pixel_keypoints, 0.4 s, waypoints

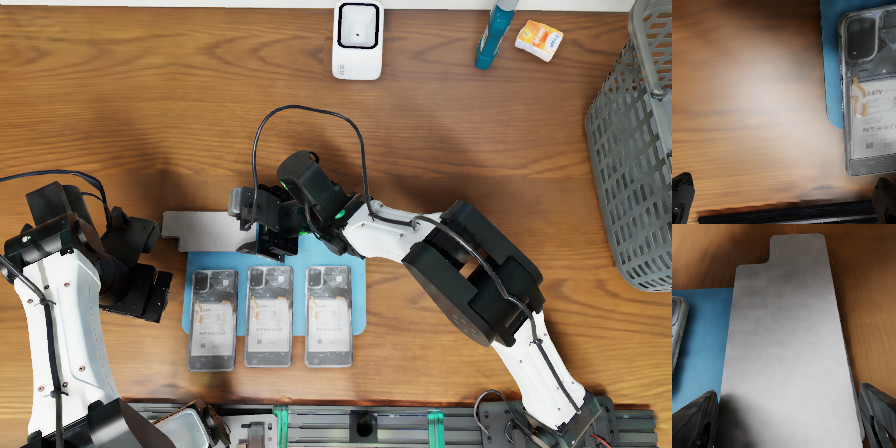R -152 10 941, -83 17 53, 1 -95 32, 68. L -288 105 805, 1 32 95, 98 17 -7, 85. Camera 919, 0 -31 -95

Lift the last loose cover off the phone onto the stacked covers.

R466489501407553498411465503 L267582499334619500267599499
